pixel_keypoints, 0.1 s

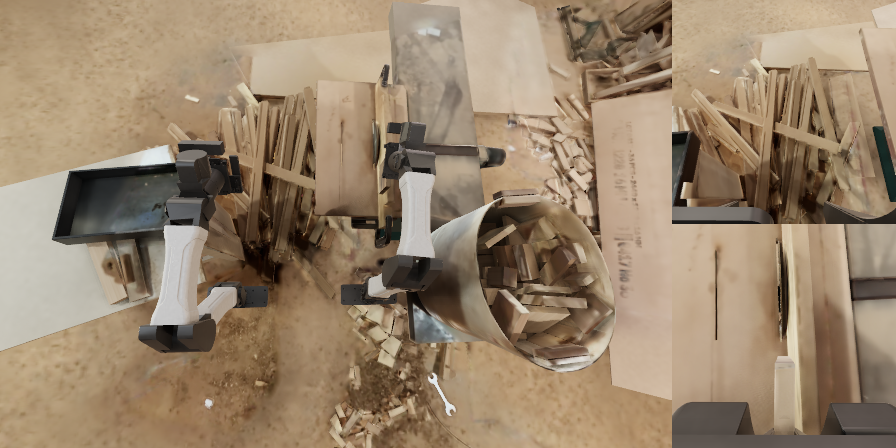R 166 -156 850, -5 -25 97, 99 8 7, 13. L -316 -129 768, -7 -57 82, 100 0 8, 73. Camera 972, 9 -21 -97

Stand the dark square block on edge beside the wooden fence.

R557429562544426555549427554 L378464500407433500374433500
